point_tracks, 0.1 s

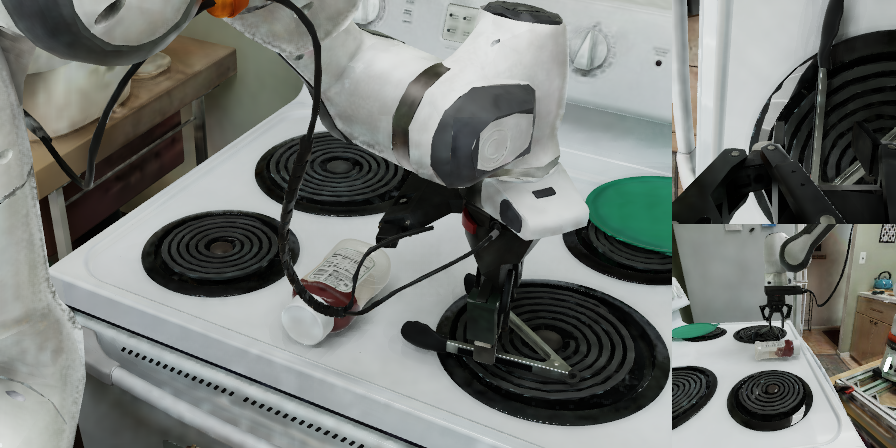R 158 115 1025, 0 85 53, 38 -49 79, 52. Camera 687, 0 -85 -53
0: (501.8, 238.2, 0.962)
1: (482.0, 358.8, 0.997)
2: (500.2, 317.8, 1.054)

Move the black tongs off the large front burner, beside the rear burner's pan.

0: (498.7, 254.7, 0.968)
1: (479.8, 374.0, 1.004)
2: (498.3, 332.3, 1.060)
